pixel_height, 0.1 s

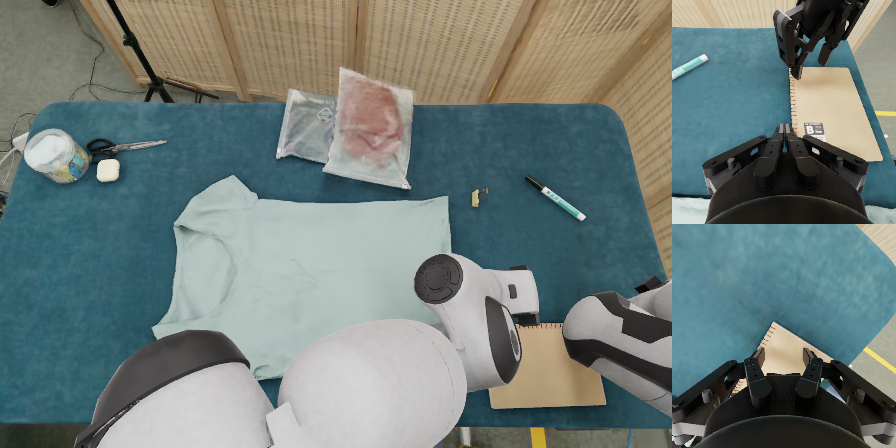R 463 809 86, 0 100 -3, 54 -3 -84, 60. L 325 813 139, 58 81 0, 1 -1 -100, 1. Camera 853, 0 93 36, 100 0 0

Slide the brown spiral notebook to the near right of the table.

R578363046494519496480 L510311040500499500499
